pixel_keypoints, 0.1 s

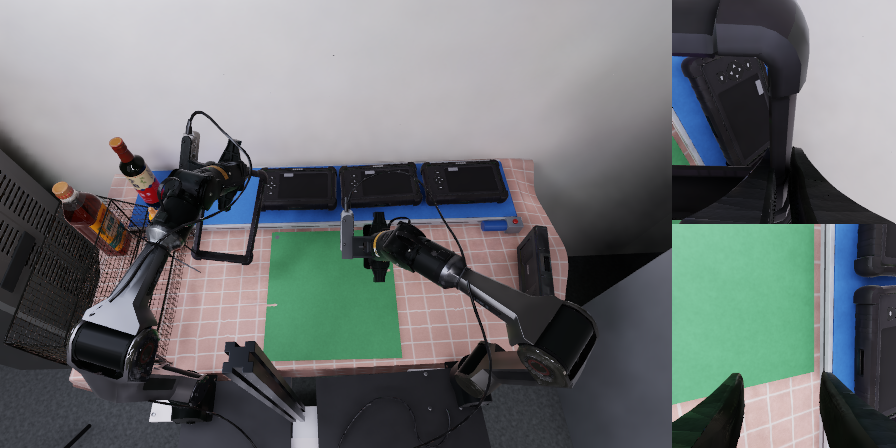R 73 52 875, -17 7 98, 0 -100 7, 40. L -201 -113 849, 16 -25 95, 23 -93 -28, 5. Camera 965, -2 -51 -86

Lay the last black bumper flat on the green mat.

R540536505527552506524516503 L403427529426418529424430525
